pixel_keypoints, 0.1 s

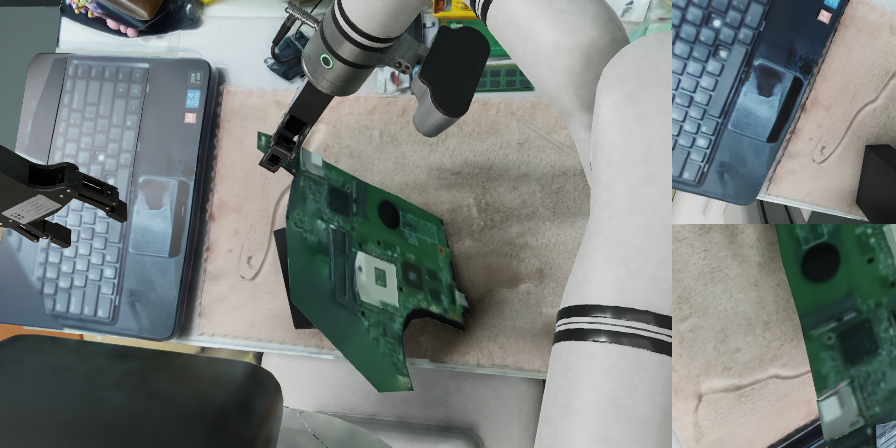R -56 -76 763, -38 39 84, -34 79 -52, 31. L -228 -3 705, 49 38 78, 86 -34 -37, 62. Camera 861, -22 -12 -97

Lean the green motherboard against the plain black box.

R484288504446375494439397515 L143408500287471499216519501
